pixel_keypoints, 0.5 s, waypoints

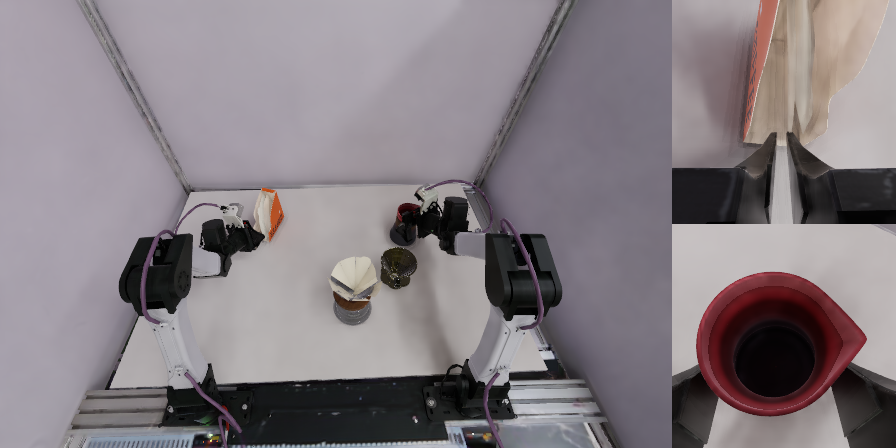R 238 -3 955, -52 -32 79, 83 -43 37, 85. L -259 39 984, 39 -43 81, 90 0 -43, 9. Camera 808, -1 -65 -76

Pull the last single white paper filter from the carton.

R598515507557507505582486507 L401544500429517498420517502
